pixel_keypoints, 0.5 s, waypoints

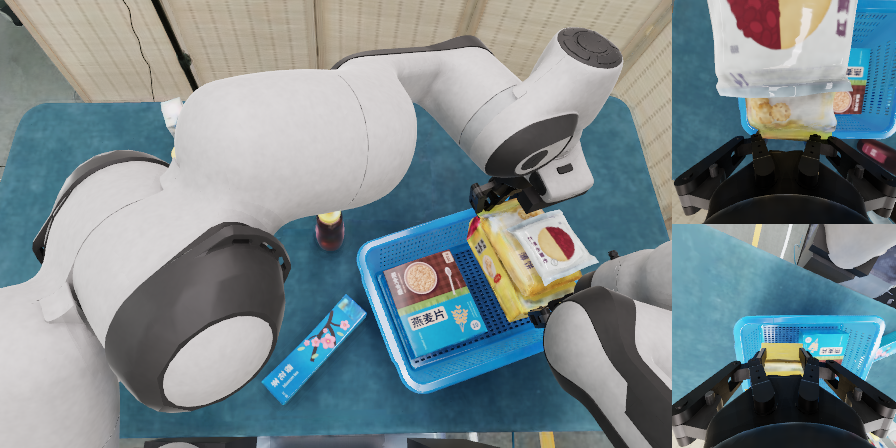R 330 130 673, -8 29 95, -95 28 -16, 51. L 274 -29 750, 3 47 88, -94 31 -13, 51. Camera 851, 0 -38 -92

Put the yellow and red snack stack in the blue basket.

R747608587725611572686631577 L688454550646520542685501541
